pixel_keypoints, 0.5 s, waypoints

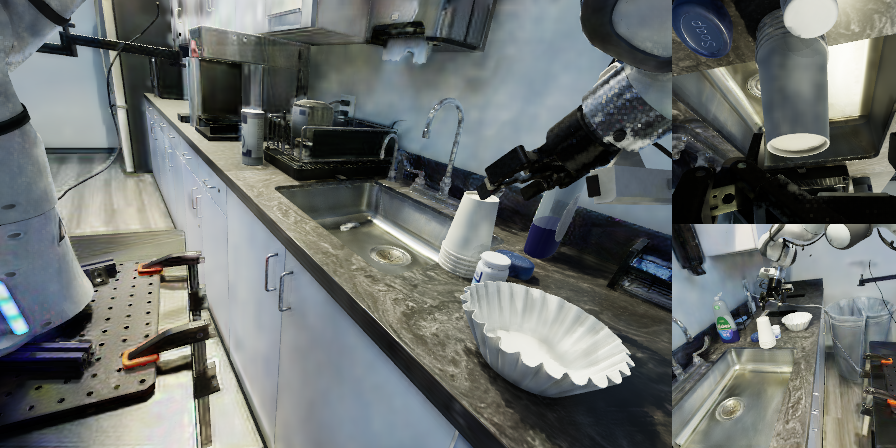R 264 -45 521, -32 43 85, -93 1 -36, 87. Camera 300, 11 -91 -40

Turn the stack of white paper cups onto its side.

R747395511696458513650462504
